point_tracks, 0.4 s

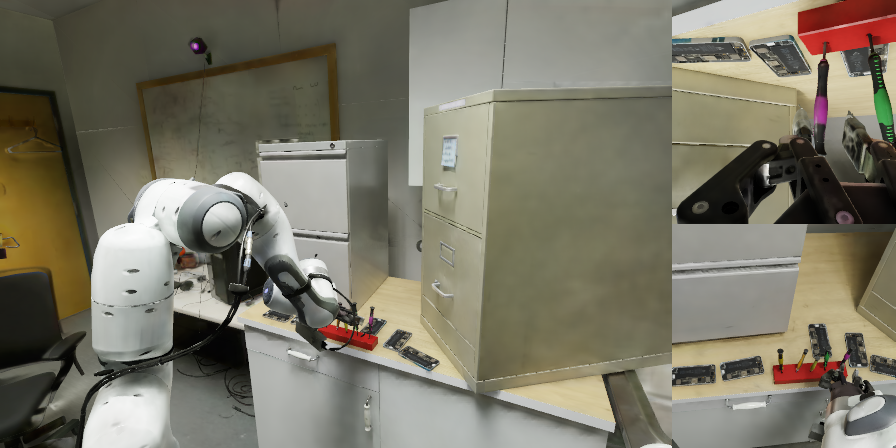R 73 311 1083, 71 37 60, -59 -18 79, 33. Camera 669, -4 -97 -23
0: (332.1, 313.0, 1.010)
1: (364.0, 324.2, 1.062)
2: (353.6, 317.6, 1.103)

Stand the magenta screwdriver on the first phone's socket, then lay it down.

0: (337.9, 317.1, 1.024)
1: (367.4, 328.8, 1.081)
2: (356.6, 321.5, 1.121)
